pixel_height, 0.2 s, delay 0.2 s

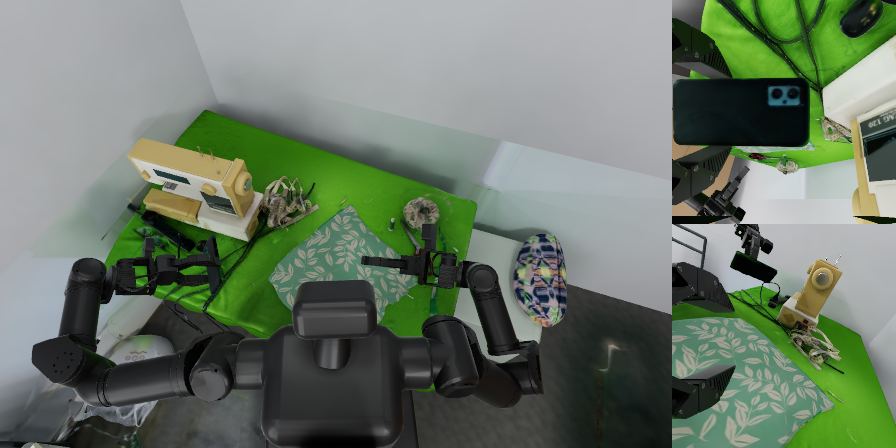R 74 1130 508, -83 45 32, 54 78 32, 70. L -396 1117 472, 79 58 21, 53 -81 23, 85. Camera 1275, -2 87 49, 100 2 0

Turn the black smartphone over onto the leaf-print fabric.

R348261153486492516514 L234273161505509481486
